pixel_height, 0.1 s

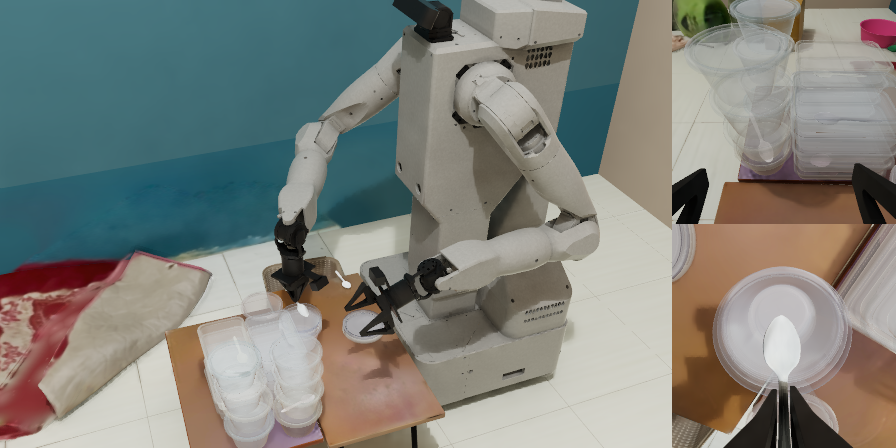R -108 1247 1476, 4 100 -3, -64 0 -77, 8. L 49 1145 1275, -87 37 -34, -36 1 93, 89. Camera 1408, 0 56 83, 100 0 0

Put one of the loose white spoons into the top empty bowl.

R297299159499501499493 L357319263500500500500
